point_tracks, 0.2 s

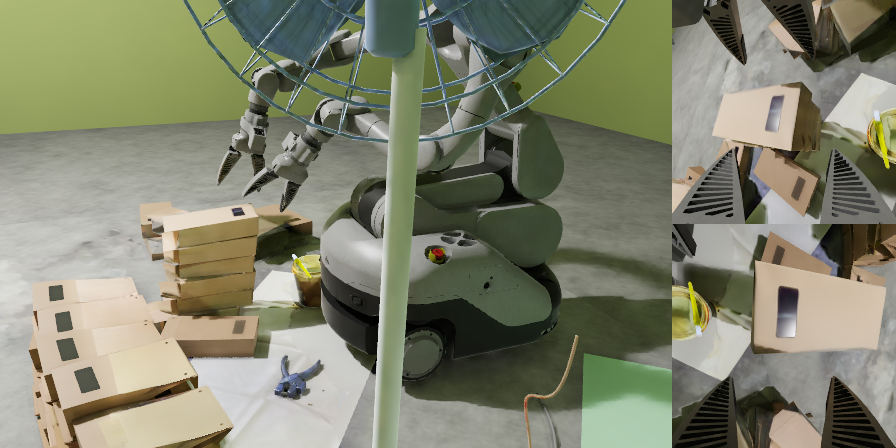R -305 -121 1896, -29 90 34, -90 -14 -41, 119. L -210 -67 1761, -60 67 45, 77 31 56, 119. Camera 936, 0 -94 -34
0: (248.0, 149.5, 1.856)
1: (259.8, 189.1, 1.924)
2: (217.0, 181.7, 1.868)
10: (286.8, 171.9, 1.707)
11: (283.2, 208.7, 1.800)
12: (243.3, 192.9, 1.723)

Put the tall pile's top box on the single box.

0: (248.0, 149.5, 1.855)
1: (259.8, 189.1, 1.924)
2: (217.0, 181.7, 1.867)
10: (279.3, 170.7, 1.697)
11: (273.8, 212.7, 1.769)
12: (234.1, 189.7, 1.704)
